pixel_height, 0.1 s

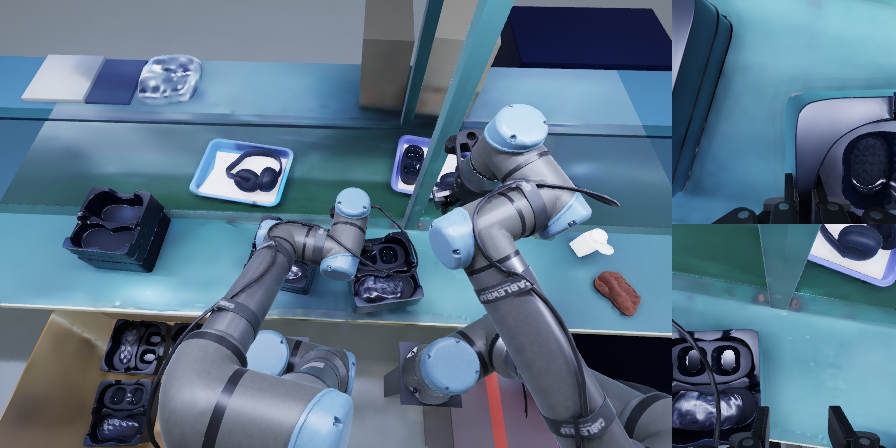R 261 692 403, 1 99 17, 99 -3 12, 42. L 28 959 385, 0 100 0, 99 0 13, 11. Camera 1068, -1 89 46, 100 1 0

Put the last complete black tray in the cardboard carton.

R454207376 L340249158500501500489
